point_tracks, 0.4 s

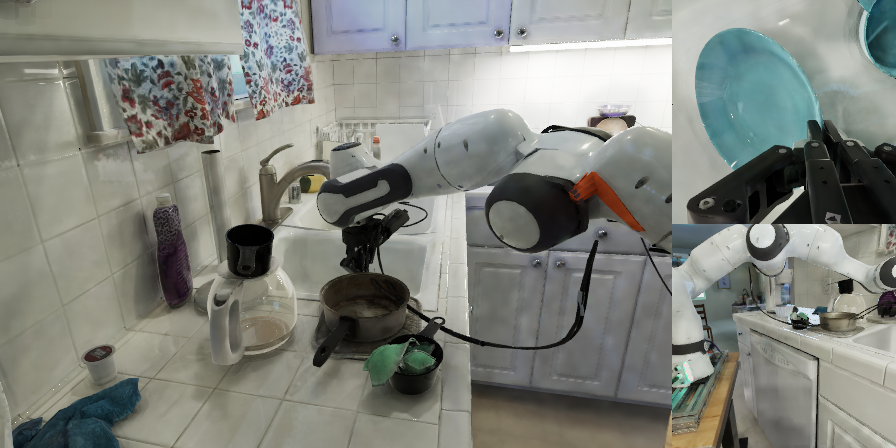R 67 137 1098, 13 88 45, -59 44 -68, 2. Camera 464, -5 -93 -35
0: (357.6, 236.8, 1.044)
1: (365.3, 276.3, 1.105)
2: (360.4, 280.9, 1.090)

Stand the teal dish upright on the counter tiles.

0: (352.5, 207.6, 0.891)
1: (361.3, 249.5, 0.968)
2: (358.8, 255.4, 0.953)
